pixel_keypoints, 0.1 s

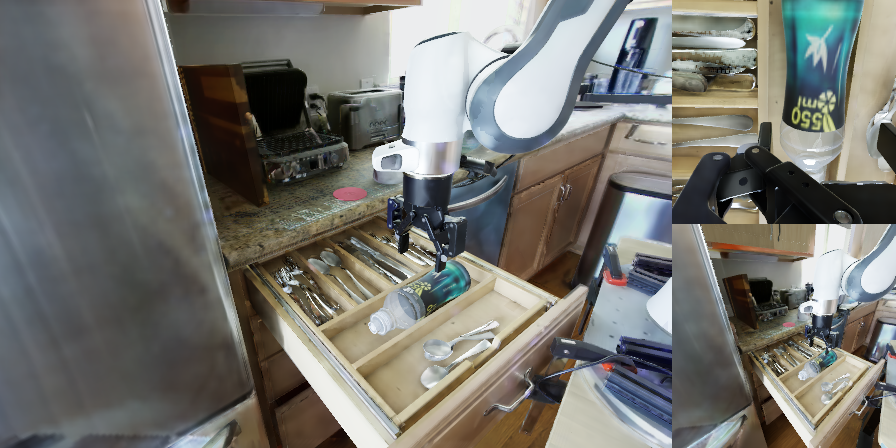R 150 63 589, 4 89 45, 60 34 -73, 78. Camera 340, -4 -89 -46

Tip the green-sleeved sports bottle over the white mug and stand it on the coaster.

R590474511564548513609585507
